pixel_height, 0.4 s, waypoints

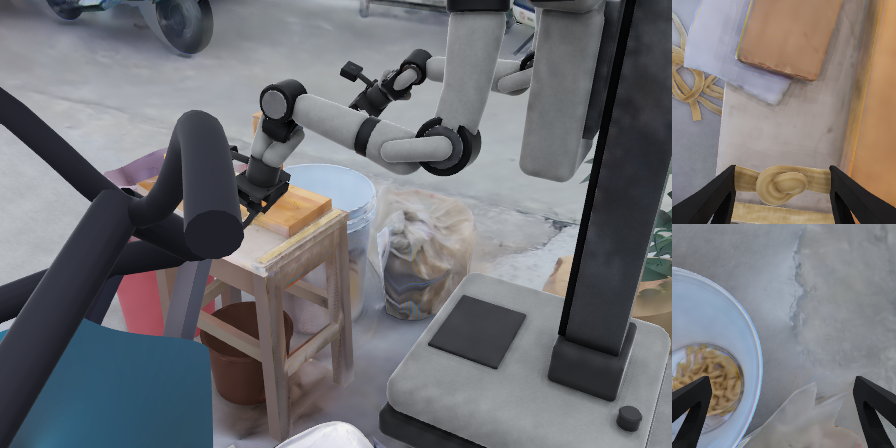R 45 640 1635, -57 67 47, 46 -22 86, 89. L -155 633 1116, -27 95 15, 49 0 87, 57. Base. Camera 691, 0 50 86, 100 0 0

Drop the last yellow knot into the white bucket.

R354115052 L266210072507512513499 B500500500
